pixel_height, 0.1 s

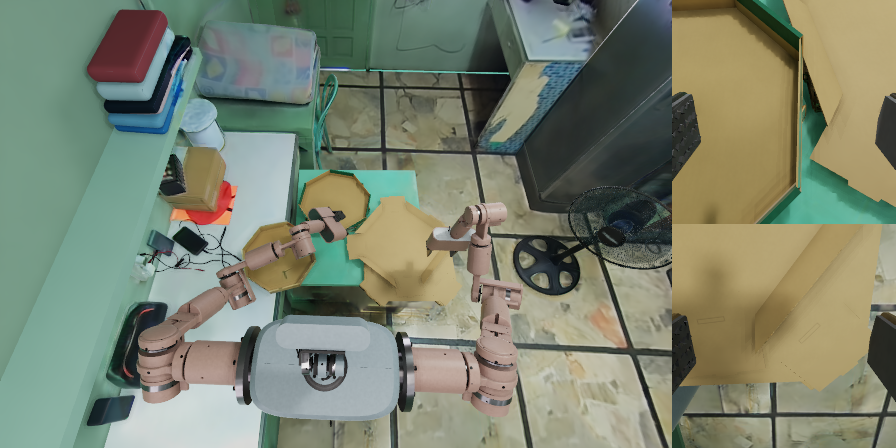R 400 1154 427, 1 100 1, 100 -1 -3, 82. L 32 1195 585, 52 73 45, 57 10 -82, 82. Camera 1345, 0 90 43, 100 0 0

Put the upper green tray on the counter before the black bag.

R440252194500500500499 L346223145501502500500
